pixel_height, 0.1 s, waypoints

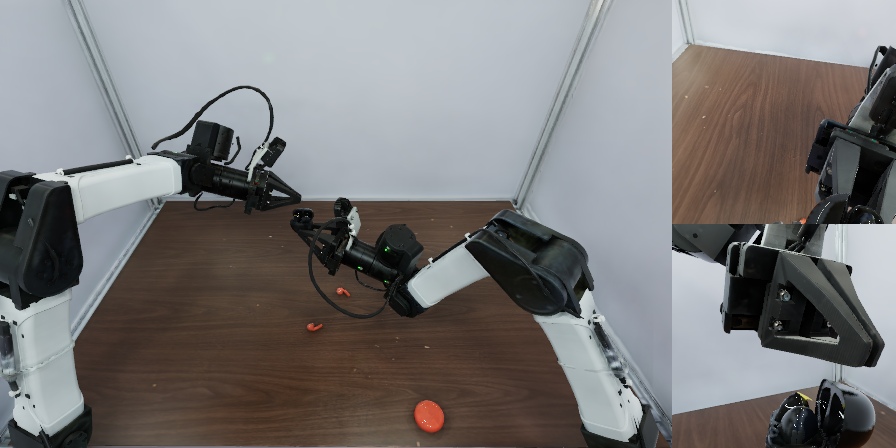R -59 454 532, -90 -24 36, 37 2 93, 20. L -84 404 577, 95 30 2, 6 -11 -99, 5. Camera 654, 0 63 77, 100 0 0

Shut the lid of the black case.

R307232199501499500488 L298199243500500501500
